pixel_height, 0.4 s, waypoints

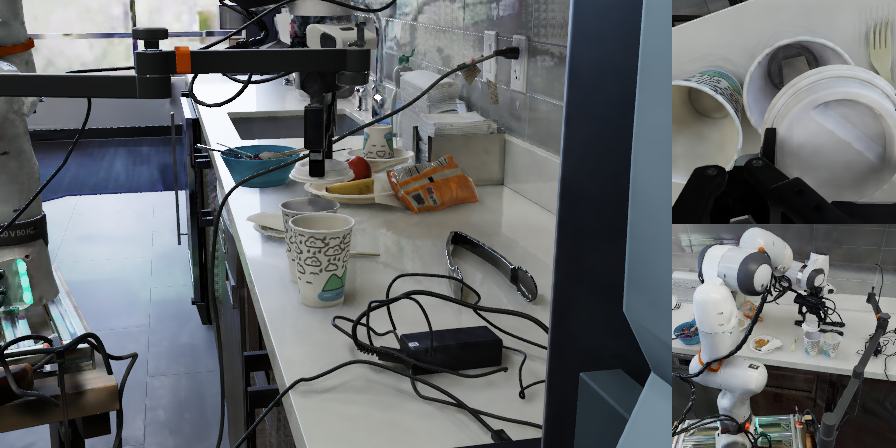R -23 259 1252, -1 100 3, 13 -3 99, 77. Camera 424, 0 26 96, 100 1 0

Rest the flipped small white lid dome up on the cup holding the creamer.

R319166169496496499460
